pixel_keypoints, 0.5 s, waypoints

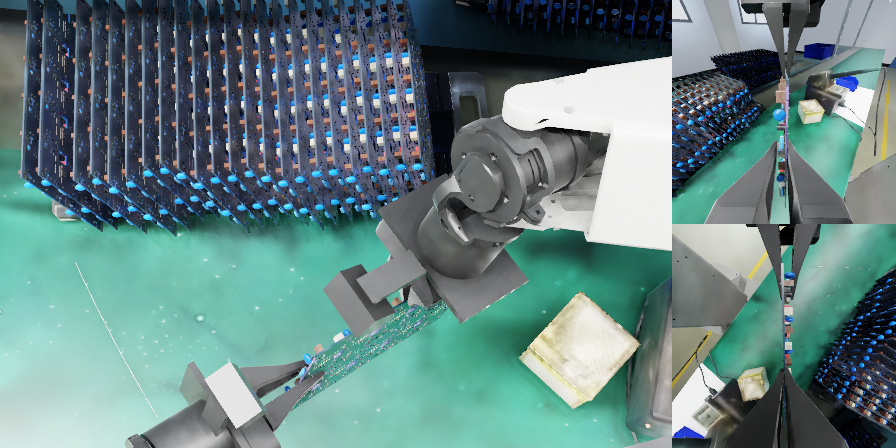R 65 57 761, -24 47 85, -56 -78 28, 2. L -25 127 791, 79 -43 44, 57 78 -26, 11. Camera 984, 0 -32 -95

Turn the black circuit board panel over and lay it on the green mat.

R633498499594632496565573502 L350838506476740508463711505
